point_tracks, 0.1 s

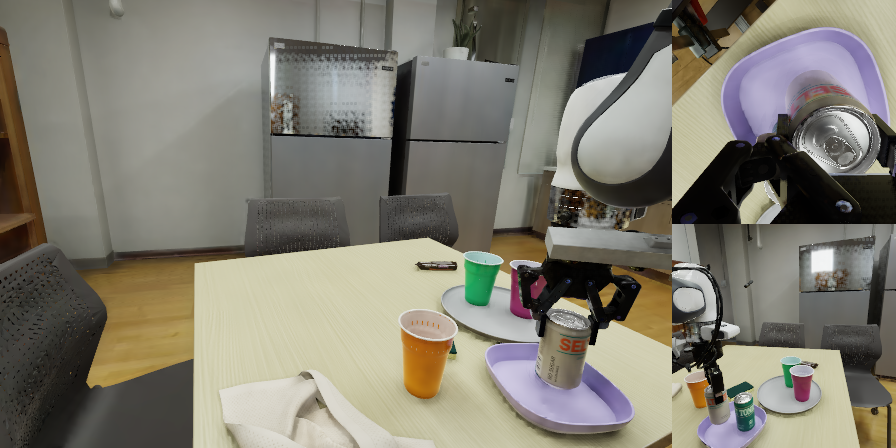R 336 161 481, 2 96 26, -94 -7 32, 59. Camera 403, 3 -97 -26
0: (578.6, 256.6, 0.450)
1: (596.5, 337.8, 0.469)
2: (534.0, 328.5, 0.494)

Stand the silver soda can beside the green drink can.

0: (563.3, 268.9, 0.468)
1: (566.4, 346.0, 0.490)
2: (528.4, 338.2, 0.507)
